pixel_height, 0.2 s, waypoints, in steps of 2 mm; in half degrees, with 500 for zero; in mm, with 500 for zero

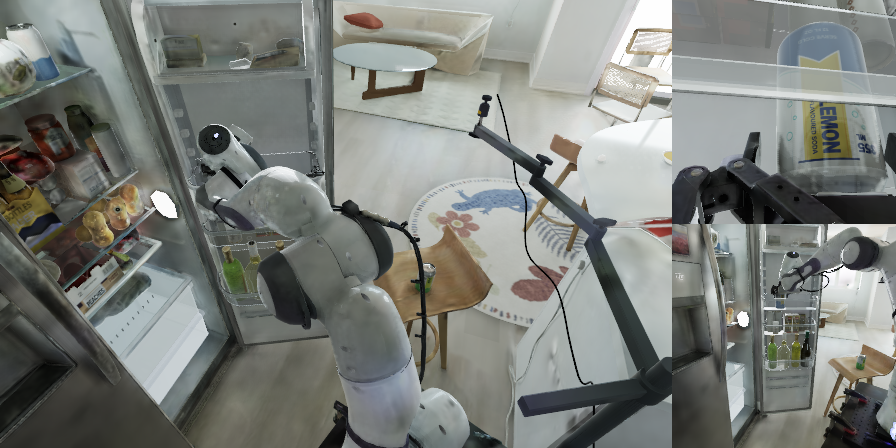R -320 619 932, -17 71 69, -97 1 -25, 88. Camera 1778, 0 67 75, 100 0 0

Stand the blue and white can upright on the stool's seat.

R231173580500500500460
